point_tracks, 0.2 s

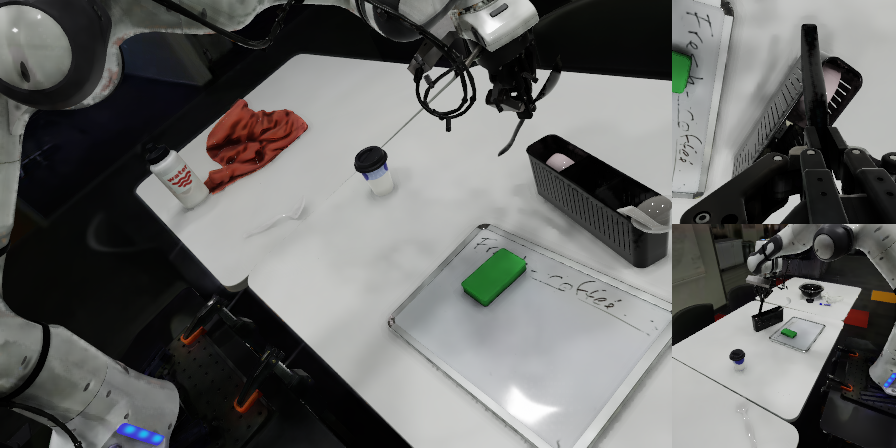R 297 -181 704, 55 56 62, 49 -82 31, 13. Camera 681, -41 -66 -63
0: (500.7, 47.0, 0.630)
1: (521.9, 116.4, 0.699)
2: (529.4, 101.1, 0.709)

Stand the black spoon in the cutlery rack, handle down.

0: (523.8, 13.8, 0.608)
1: (565.3, 83.2, 0.652)
2: (565.8, 75.4, 0.663)
